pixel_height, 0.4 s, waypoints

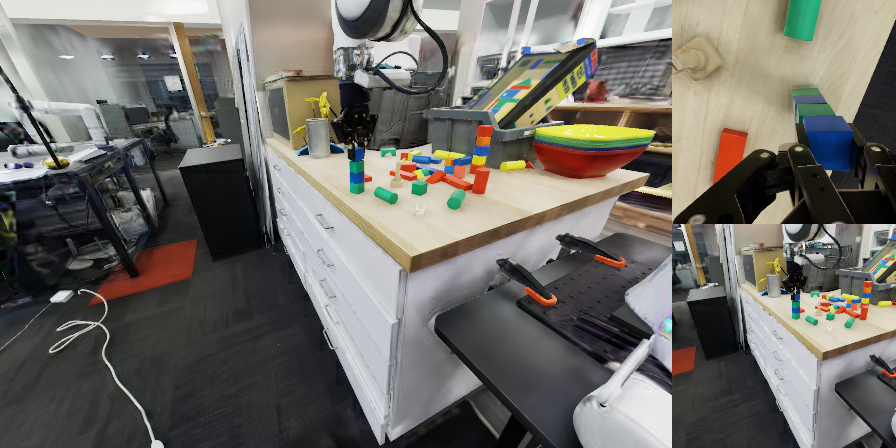R 44 140 641, 0 100 0, -78 1 -63, 30. Camera 249, -3 47 88, 100 6 0

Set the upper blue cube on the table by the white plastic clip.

R375146140500502500490
